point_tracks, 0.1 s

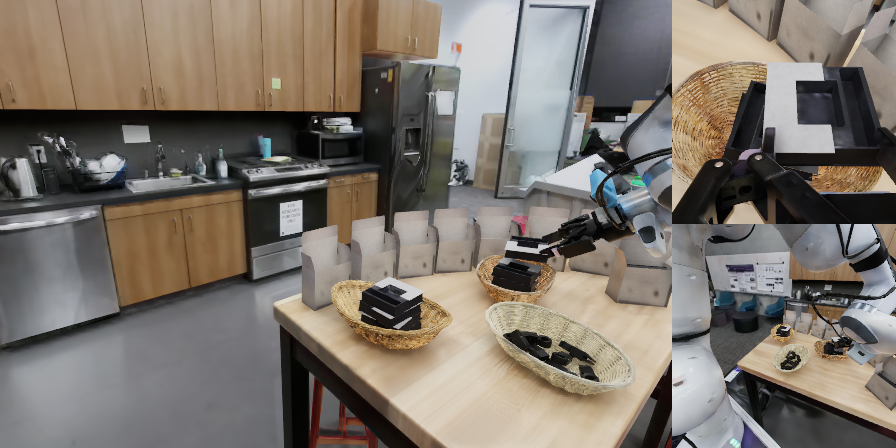R 477 53 845, -66 41 63, 50 -39 77, 72. Camera 423, 1 -95 -31
0: (602.8, 226.2, 0.769)
1: (542.9, 256.5, 0.810)
2: (545.6, 239.0, 0.881)

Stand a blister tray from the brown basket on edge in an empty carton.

0: (625.5, 197.1, 0.753)
1: (570.8, 237.8, 0.804)
2: (566.9, 216.2, 0.864)
